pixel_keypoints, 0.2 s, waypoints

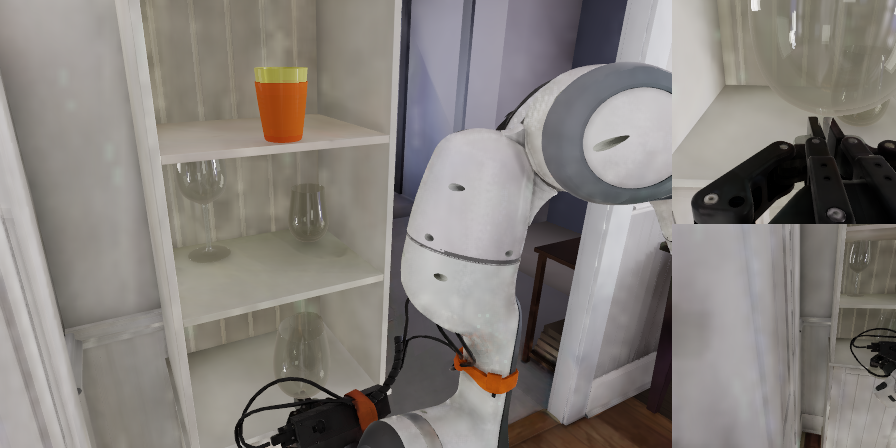R -56 291 777, -48 -22 85, 88 -18 45, 8. Camera 631, 0 -94 -35

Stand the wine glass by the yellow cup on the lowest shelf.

R499823512459757511470750506
